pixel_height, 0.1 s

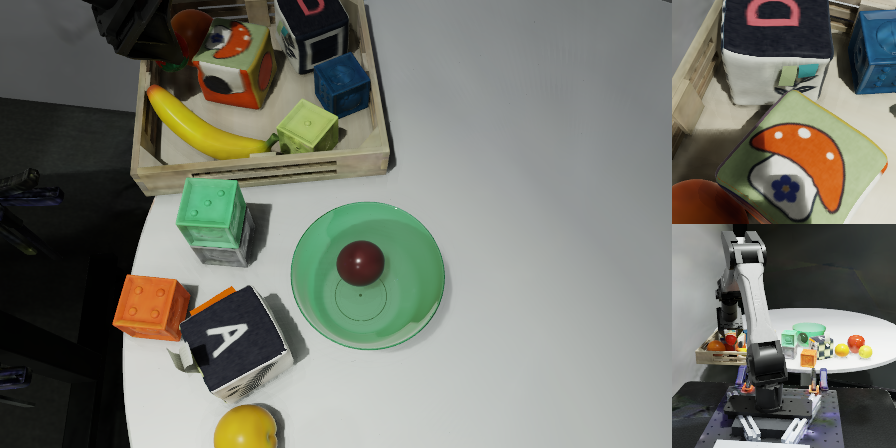R -206 447 453, 62 74 27, 40 0 -91, 41. Camera 543, -1 90 43, 100 1 0

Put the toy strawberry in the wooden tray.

R175067061497500504495
